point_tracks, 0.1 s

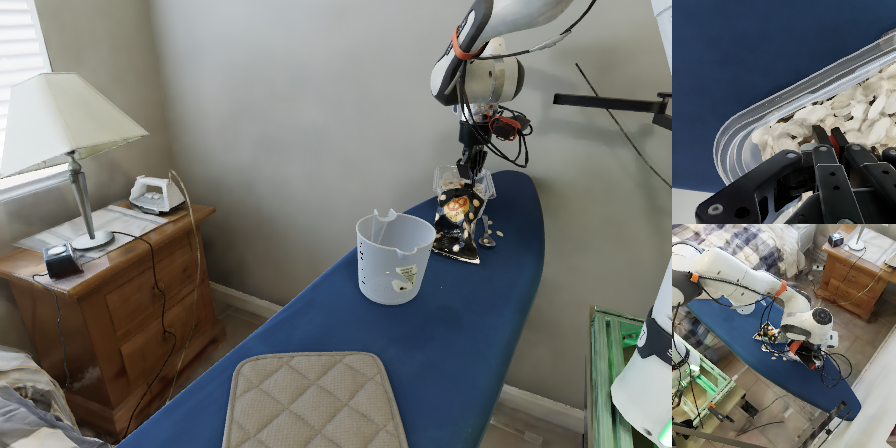R 334 -92 1110, 2 91 42, -63 34 -70, 6. Camera 432, -1 -90 -43
0: (474.9, 139.9, 1.060)
1: (471.6, 185.8, 1.119)
2: (467.3, 188.7, 1.101)

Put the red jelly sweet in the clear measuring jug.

0: (475.9, 140.8, 1.056)
1: (471.6, 187.0, 1.114)
2: (468.3, 189.3, 1.100)
